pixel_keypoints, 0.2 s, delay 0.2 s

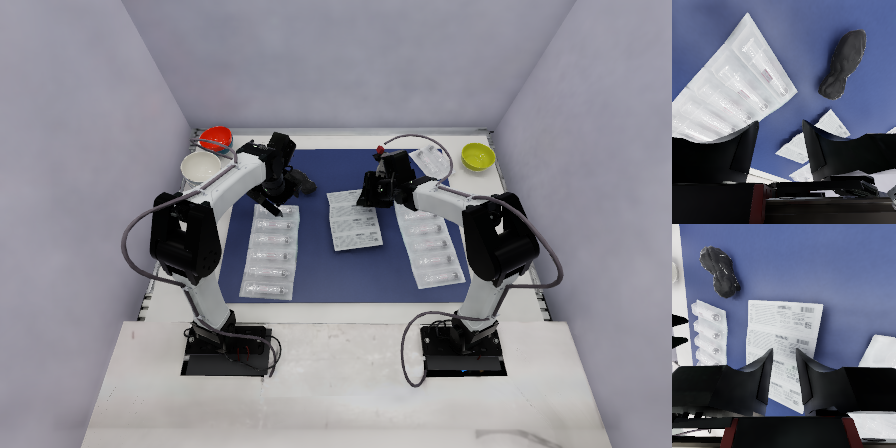R 88 -69 929, -46 -9 89, 89 2 46, 37. L -147 -59 889, -11 23 97, 58 -78 25, 69. Camera 851, 0 -48 -88

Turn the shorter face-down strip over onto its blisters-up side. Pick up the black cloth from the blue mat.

R582481502544470481553477487 L475426581478416566451437566
